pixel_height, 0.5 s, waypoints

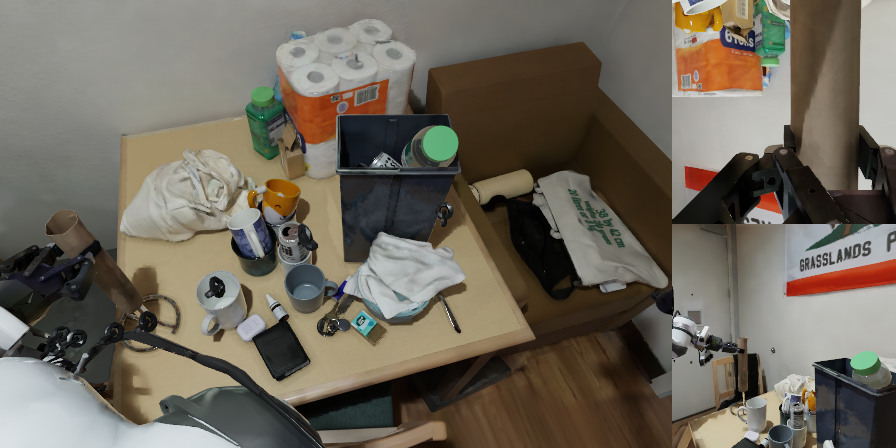R -416 596 373, 26 27 93, -96 -1 28, 46. Camera 919, 0 82 57, 100 0 0

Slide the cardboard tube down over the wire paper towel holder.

R098264259501502500499
